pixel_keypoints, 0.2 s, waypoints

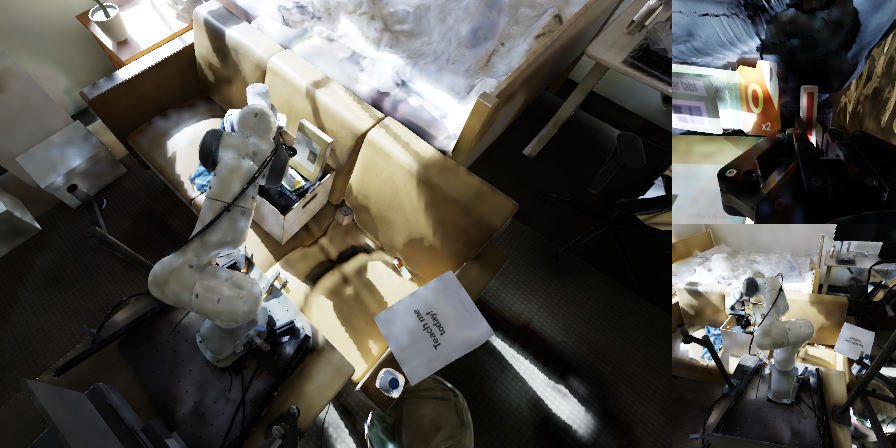R -286 -302 1443, -4 50 87, -76 -58 29, 17. Camera 1056, 0 -45 -89

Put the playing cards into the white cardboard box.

R431367500439402498431393501
